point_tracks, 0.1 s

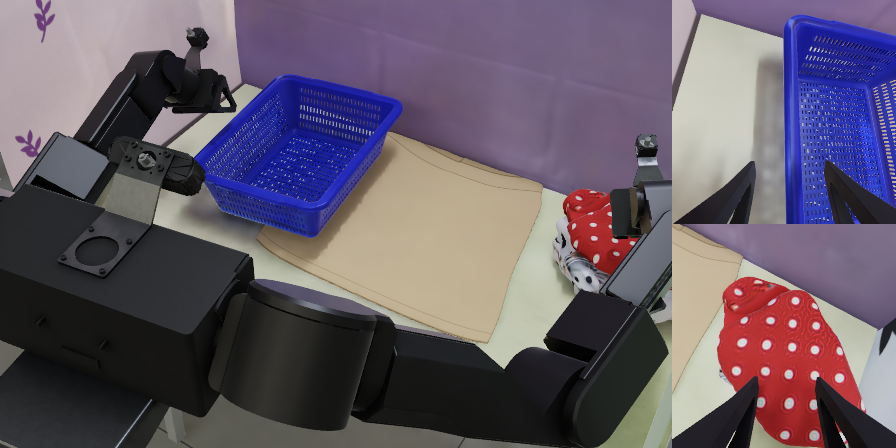R 442 -7 1299, 13 12 98, 99 -3 -13, 45. L -206 -207 1563, 50 25 83, 85 5 -53, 53. Base. Camera 1027, 0 -75 -66
0: (655.7, 207.9, 1.181)
1: (614.6, 220.1, 1.303)
2: (660.3, 218.6, 1.295)
10: (174.7, 80.7, 1.464)
11: (235.4, 106.2, 1.544)
12: (203.3, 106.9, 1.582)
base: (0.000, 0.000, 0.000)

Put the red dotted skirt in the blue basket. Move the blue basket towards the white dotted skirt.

0: (655.9, 207.9, 1.181)
1: (614.2, 220.1, 1.303)
2: (660.8, 218.5, 1.295)
10: (174.4, 82.4, 1.465)
11: (235.4, 107.8, 1.545)
12: (202.7, 108.6, 1.584)
